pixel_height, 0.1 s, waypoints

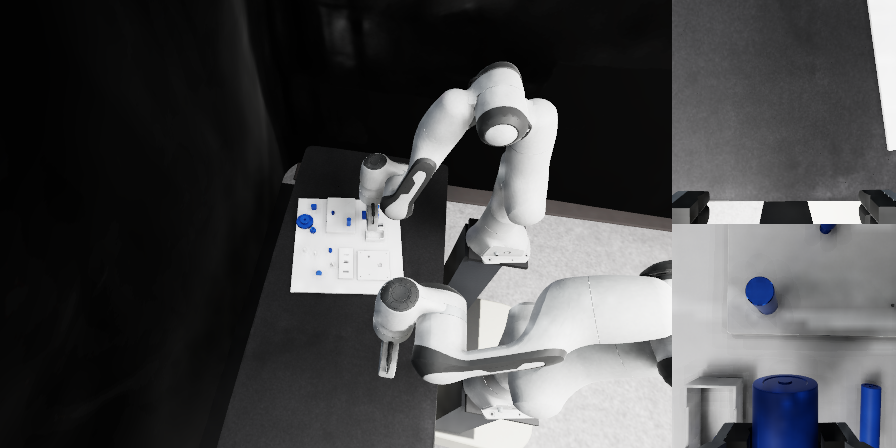R 123 1227 801, 2 100 -1, 0 1 100, 32. L 130 997 287, 4 100 -1, 18 0 98, 78. Camera 1298, 0 85 53, 100 0 0

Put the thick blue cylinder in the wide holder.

R375223078501499502468 L389339301500500500501
